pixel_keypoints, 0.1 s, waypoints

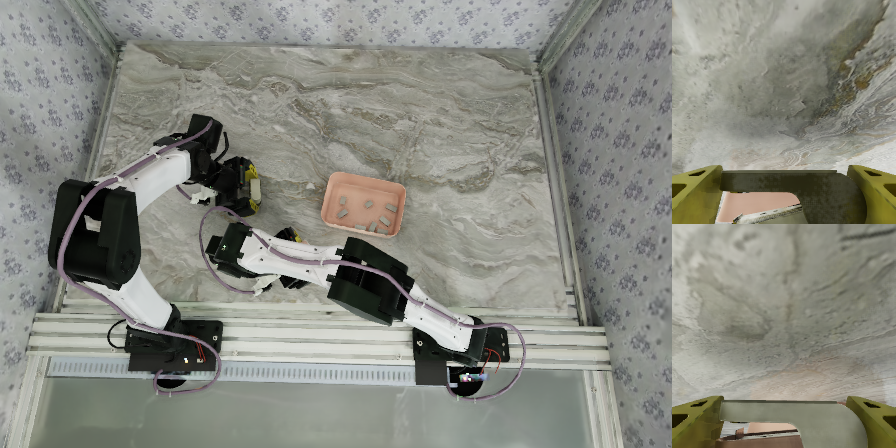R -66 72 898, 45 2 89, -51 -82 27, 64. L -190 -70 945, 51 25 82, -7 -94 33, 64. Camera 909, 0 -31 -95

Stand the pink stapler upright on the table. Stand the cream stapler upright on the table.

R439554510478568512463532506 L381429509420437505420474512
